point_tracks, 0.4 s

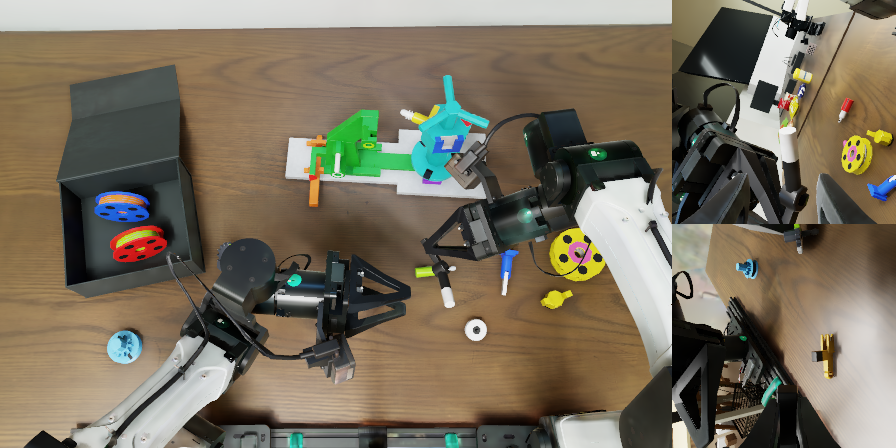R 125 27 720, -81 31 50, 50 -9 86, 8. L 75 91 671, 100 8 0, -5 64 77, 31. Camera 915, -2 -33 -94
0: (526.0, 215.5, 0.659)
1: (430.1, 246.7, 0.707)
2: (437.9, 244.0, 0.732)
10: (298.5, 293.0, 0.671)
11: (396.3, 311.9, 0.690)
12: (402.0, 289.1, 0.651)

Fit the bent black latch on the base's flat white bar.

0: (520.3, 221.6, 0.644)
1: (421.9, 253.8, 0.686)
2: (425.7, 249.7, 0.704)
10: (298.5, 293.0, 0.671)
11: (396.3, 312.1, 0.691)
12: (402.0, 289.0, 0.651)
